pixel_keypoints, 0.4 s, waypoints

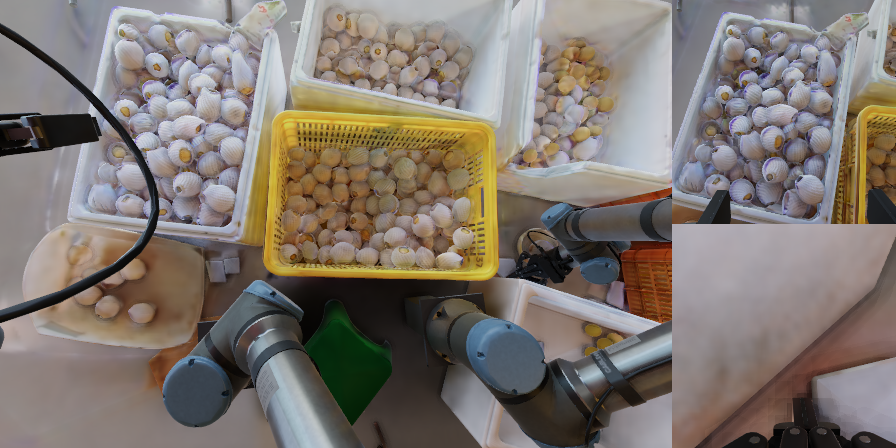R 614 181 1065, -51 46 73, -51 -84 17, 0. L -322 -108 352, -8 -36 93, 99 -9 5, 88. Camera 1071, 4 -12 -99

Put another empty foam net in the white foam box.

R710557499677577500674574499 L121376500271354500171366500
